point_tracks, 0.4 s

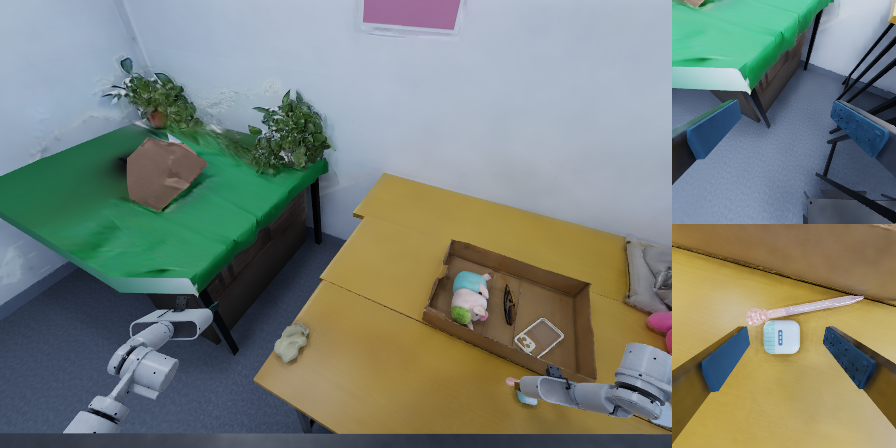R 525 438 761, 9 45 89, 97 15 -17, 75. L -414 249 872, -1 -3 100, 100 -2 1, 94. Base. Camera 896, 0 -73 -69
0: (563.6, 394.0, 0.654)
1: (516.2, 386.1, 0.769)
2: (555.5, 394.9, 0.753)
10: (177.6, 321.2, 0.752)
11: (217.8, 305.9, 0.873)
12: (179.8, 307.0, 0.871)
base: (0.000, 0.000, 0.000)

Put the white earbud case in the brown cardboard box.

0: (556.7, 404.5, 0.667)
1: (510.8, 392.8, 0.784)
2: (548.3, 400.6, 0.770)
10: (177.6, 321.2, 0.752)
11: (217.8, 305.9, 0.873)
12: (179.8, 306.9, 0.872)
base: (0.000, 0.000, -0.004)
